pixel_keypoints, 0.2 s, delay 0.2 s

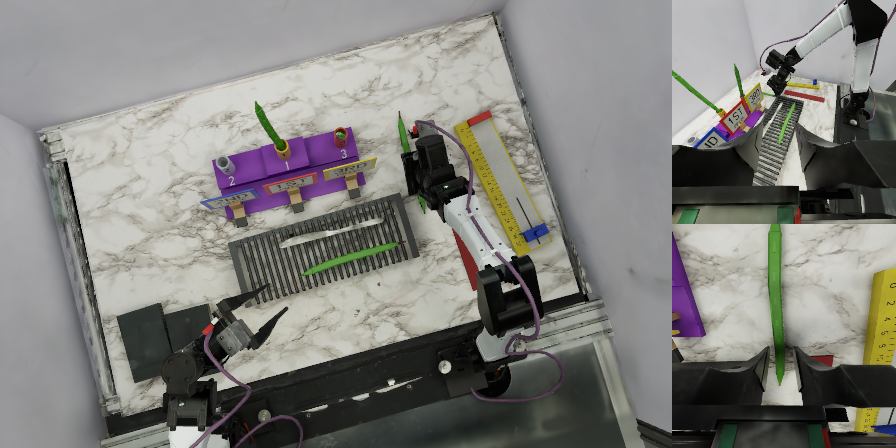R 198 -112 1338, -13 -36 92, 97 -25 4, 39. L -115 140 1035, 79 -61 7, 62 78 -9, 49. Camera 1342, 0 -11 -99

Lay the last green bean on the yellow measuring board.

R595455507571437507592428507 L386675500450638500426589500
